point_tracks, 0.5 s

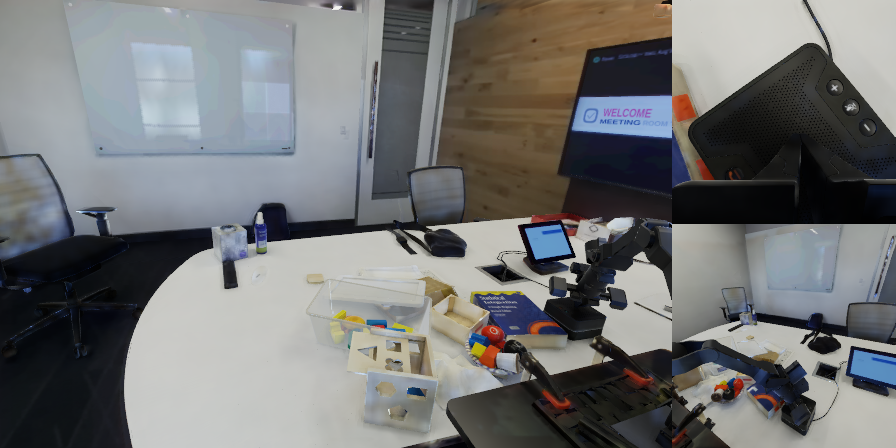R 758 253 1025, 16 68 72, 92 17 -36, 0. Camera 647, 4 -94 -34
0: (592.8, 283.8, 0.938)
1: (573.3, 303.7, 1.028)
2: (580.8, 305.3, 1.021)

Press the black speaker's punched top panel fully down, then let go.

0: (592.9, 283.0, 0.938)
1: (573.4, 303.0, 1.028)
2: (580.9, 304.6, 1.021)
